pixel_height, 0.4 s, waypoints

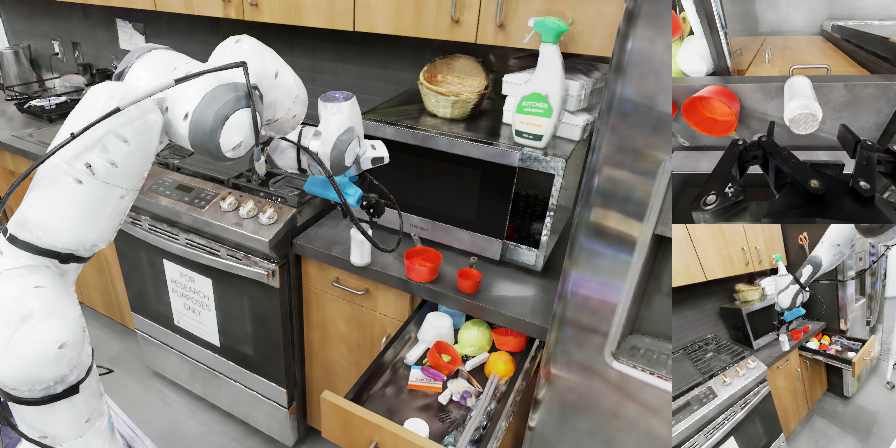R 58 614 1131, 17 96 24, -81 -1 59, 77. Camera 736, 0 48 88, 100 0 0

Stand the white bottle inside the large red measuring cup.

R361237073499499499501
